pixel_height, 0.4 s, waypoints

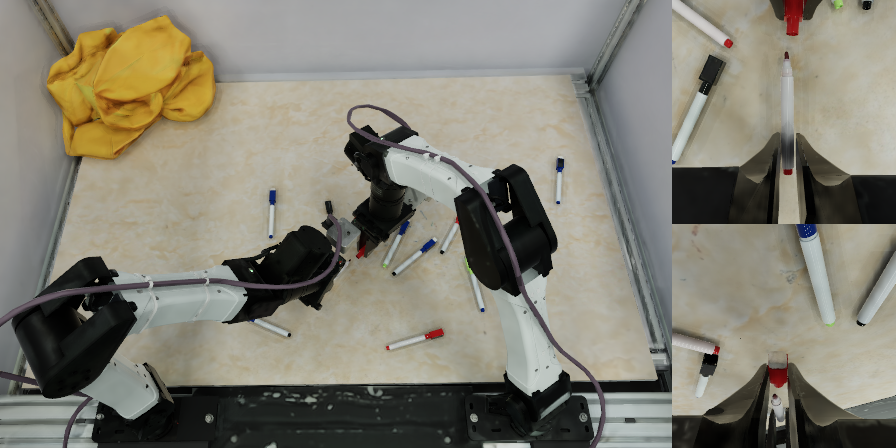R 30 930 465, -5 100 -8, 69 -2 -72, 12. L -45 921 393, 47 72 51, 73 0 -68, 8. Camera 975, -3 87 48, 100 3 0

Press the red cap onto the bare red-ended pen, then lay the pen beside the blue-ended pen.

R363247049501499500488 L327281054500500500492
